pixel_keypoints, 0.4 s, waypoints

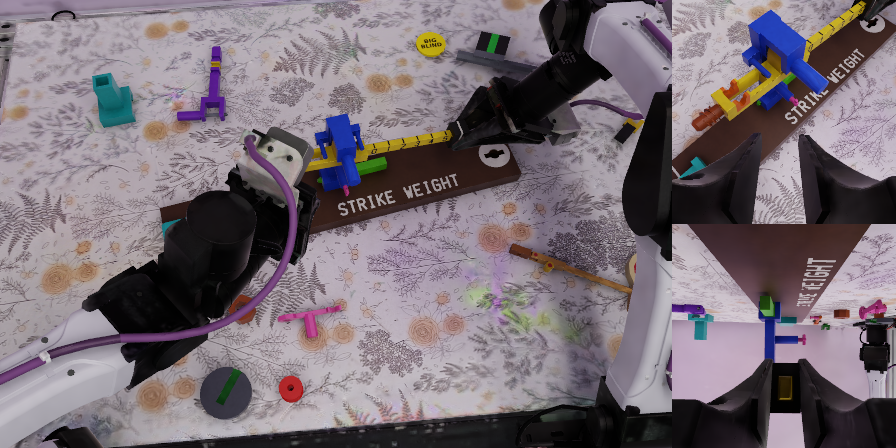R 169 -117 840, -59 46 66, 27 89 -38, 20. L -41 -32 709, 46 -62 64, 87 44 -21, 26. Camera 813, -1 -42 -91

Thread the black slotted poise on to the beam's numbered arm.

R688290496617362493622381502 L406562500484473499445445501
